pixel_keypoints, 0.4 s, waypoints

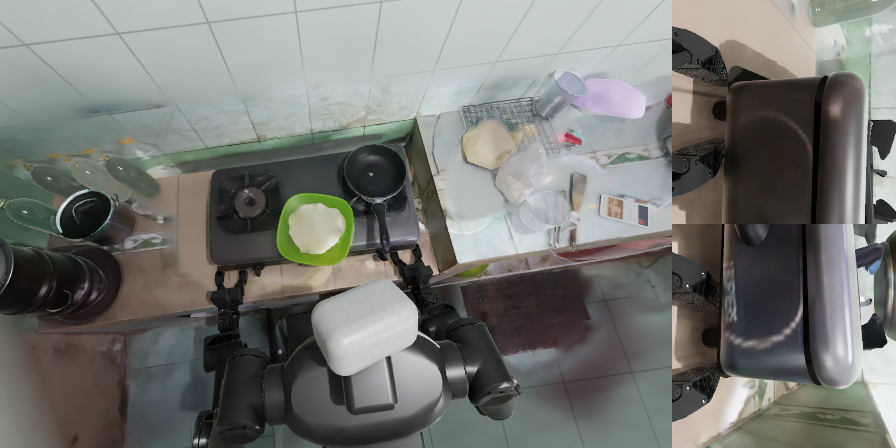R 256 72 1247, -22 -79 57, 98 -20 10, 57. L -401 157 1219, -15 -78 61, 99 -15 5, 57. Camera 1236, 0 -29 -96

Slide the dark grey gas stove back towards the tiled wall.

R574563502560525505568523501 L395599502401556501393558503
